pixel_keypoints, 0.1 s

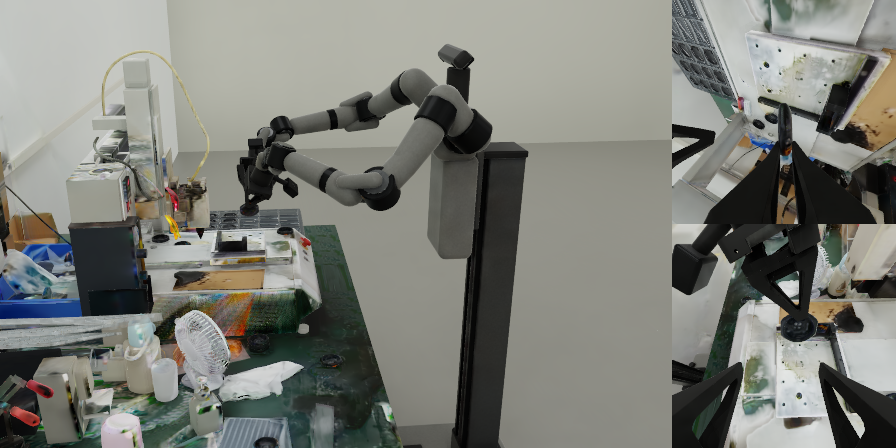R -224 -105 2033, 7 81 -58, -100 5 -6, 71. L -240 -59 1954, -41 68 61, 10 70 -71, 11. Camera 933, 0 -94 -34

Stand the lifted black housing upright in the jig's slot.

R422392504439439504405440504 L421415500406471493406465490
